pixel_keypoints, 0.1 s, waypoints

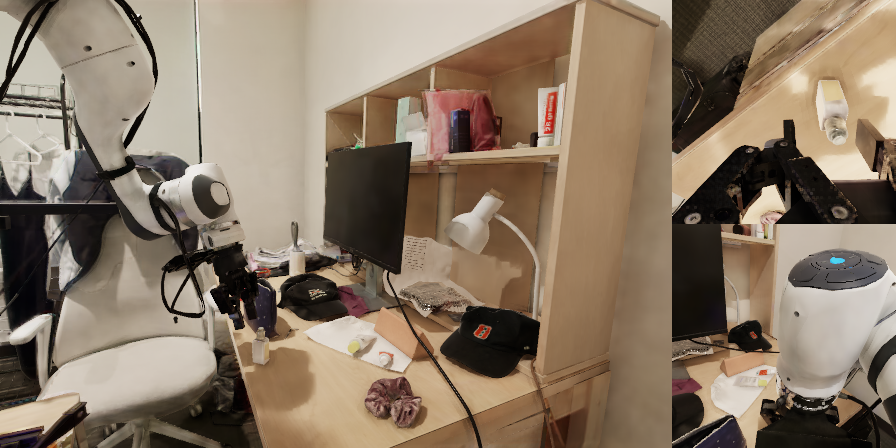R -199 211 720, 26 96 3, 28 -11 95, 49. Camera 418, 2 -99 -14

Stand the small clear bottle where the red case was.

R402563519409649519426629525
